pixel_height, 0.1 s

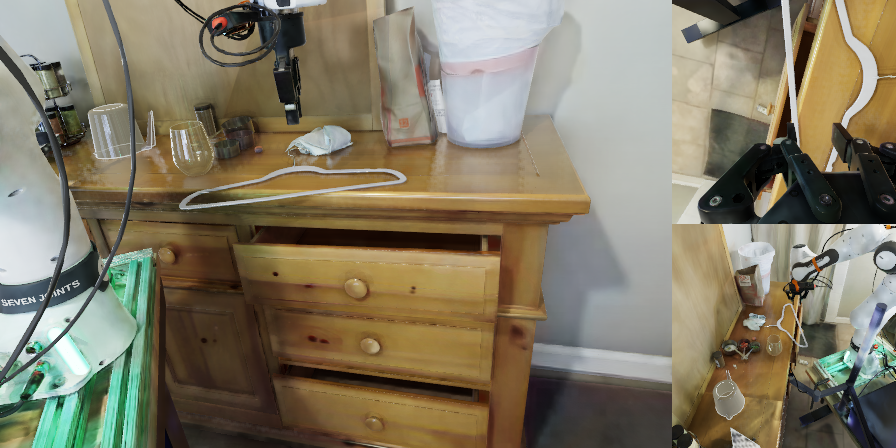R -95 197 807, 0 100 0, 3 0 100, 40. Camera 346, -5 46 89, 99 10 0

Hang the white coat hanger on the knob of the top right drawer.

R298119131500506500501
